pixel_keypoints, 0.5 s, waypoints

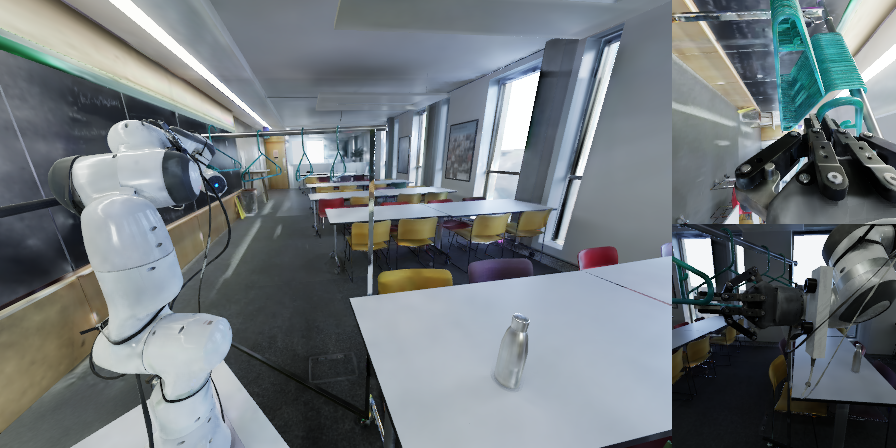R -649 -232 1032, -66 -27 70, 7 -95 -30, 8. Camera 732, -3 -96 -28

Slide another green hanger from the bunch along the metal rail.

R383431475377429475376423479
